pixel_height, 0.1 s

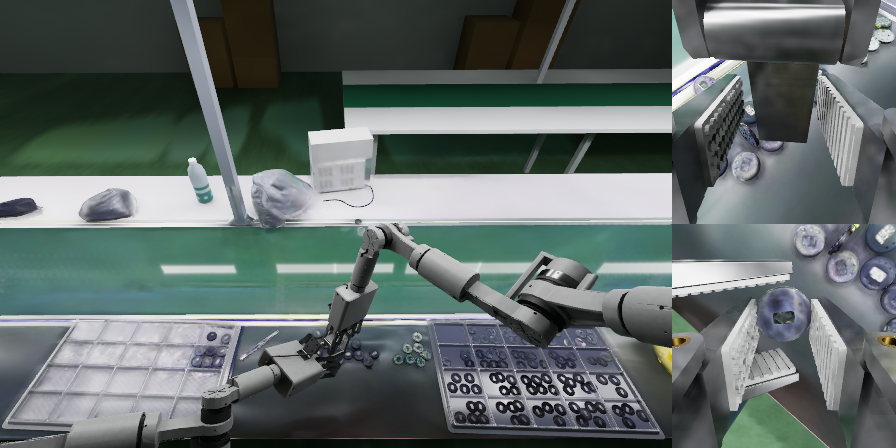R 0 755 373, -22 95 -21, 74 31 60, 27. L -10 751 367, 57 62 55, 70 -1 -72, 38. Base. Camera 875, 0 68 74, 100 0 0

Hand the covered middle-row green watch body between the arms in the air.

R337347122500500500497 L333348123501500501499 B500500500
